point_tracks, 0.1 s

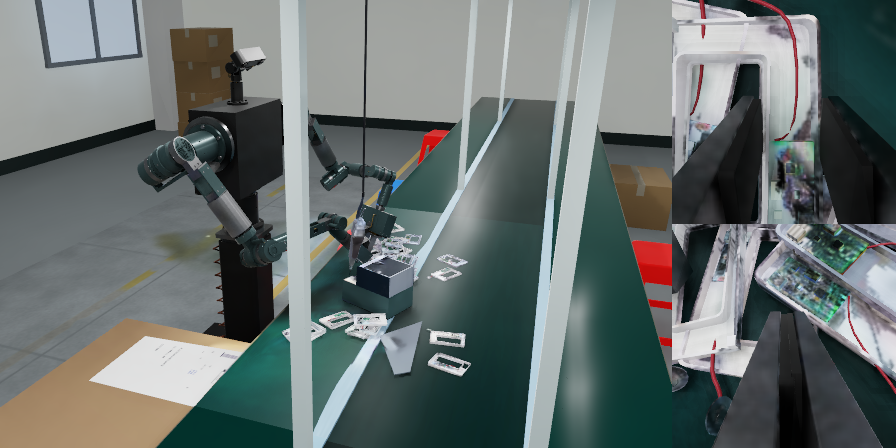R 110 124 2118, 52 49 69, 53 45 -72, 0. L 112 93 2207, -32 94 9, -58 -27 76, 23. Camera 866, 0 -94 -34
0: (349.7, 242.9, 2.035)
1: (365.2, 257.3, 2.125)
2: (368.4, 260.1, 2.111)
10: (376.7, 218.7, 2.197)
11: (362.6, 247.3, 2.224)
12: (369.7, 250.8, 2.191)

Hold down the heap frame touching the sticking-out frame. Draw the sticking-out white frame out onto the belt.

0: (349.8, 242.9, 2.035)
1: (365.2, 257.3, 2.125)
2: (368.4, 260.0, 2.111)
10: (373.0, 218.8, 2.193)
11: (360.7, 248.4, 2.211)
12: (364.0, 250.0, 2.196)
